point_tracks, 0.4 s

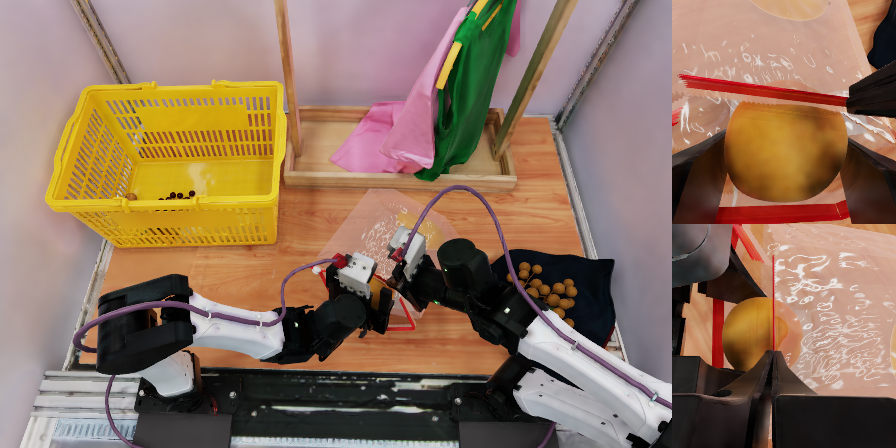R 103 108 874, -72 -16 68, 52 -76 38, 1. L 74 138 932, 55 -46 69, 83 34 -44, 80. Camera 971, -1 -51 -86
0: (447.5, 298.9, 0.793)
1: (388.2, 286.1, 0.870)
2: (393.7, 277.0, 0.878)
10: (340.2, 330.4, 0.849)
11: (395.3, 303.4, 0.911)
12: (351.7, 283.1, 0.954)

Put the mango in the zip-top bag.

0: (446.9, 299.5, 0.791)
1: (387.0, 287.1, 0.867)
2: (392.1, 278.4, 0.875)
10: (339.1, 331.3, 0.854)
11: (389.9, 302.7, 0.920)
12: (353.4, 285.8, 0.956)
